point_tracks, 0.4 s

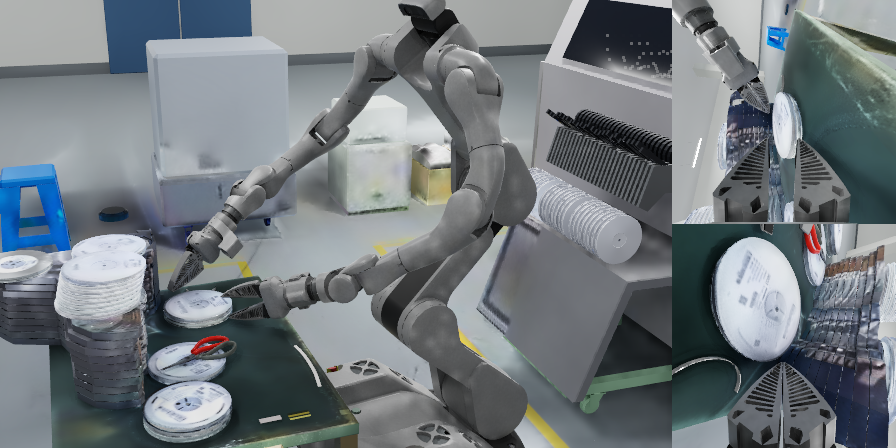R -437 168 2155, -57 75 -34, -34 -59 -73, 0. L -267 205 2040, -88 19 43, 31 92 22, 48. Base. Camera 939, 0 -94 -34
0: (201.2, 252.5, 2.196)
1: (175.0, 288.5, 2.162)
2: (171.3, 284.5, 2.148)
10: (271.1, 297.4, 1.988)
11: (235.6, 316.8, 2.047)
12: (226.5, 292.6, 2.032)
base: (0.000, 0.000, 0.000)

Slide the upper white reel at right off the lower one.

0: (201.3, 258.2, 2.202)
1: (175.1, 294.2, 2.169)
2: (171.5, 290.2, 2.154)
10: (270.5, 301.1, 1.992)
11: (235.3, 320.6, 2.051)
12: (225.9, 295.9, 2.036)
